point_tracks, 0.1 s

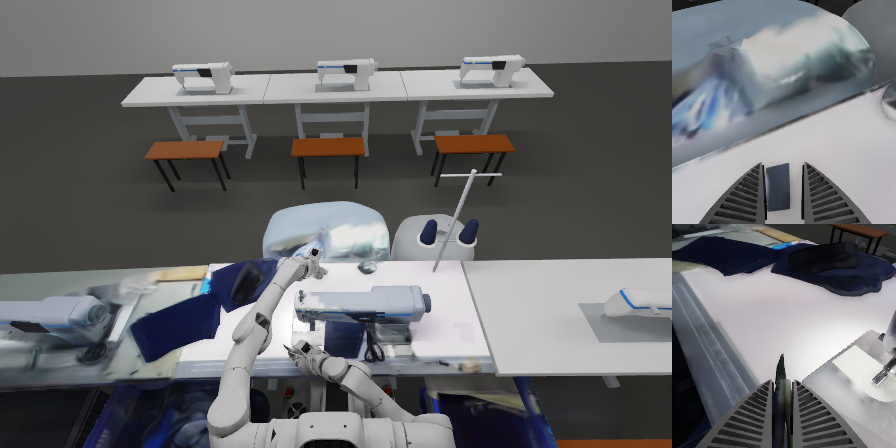R -174 513 1230, -58 13 80, 59 -62 52, 18. L -67 228 1512, 25 16 95, 91 29 -29, 38. Camera 1319, -2 -66 -75
0: (308.0, 357.9, 1.134)
1: (289.7, 355.1, 1.221)
2: (295.9, 347.3, 1.240)
10: (314.8, 269.5, 1.397)
11: (327.8, 271.9, 1.503)
12: (317.3, 268.1, 1.520)

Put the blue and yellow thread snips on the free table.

0: (300.6, 353.1, 1.148)
1: (283.7, 349.8, 1.237)
2: (289.2, 343.3, 1.254)
10: (313.9, 268.2, 1.397)
11: (327.0, 270.5, 1.504)
12: (316.4, 266.7, 1.520)
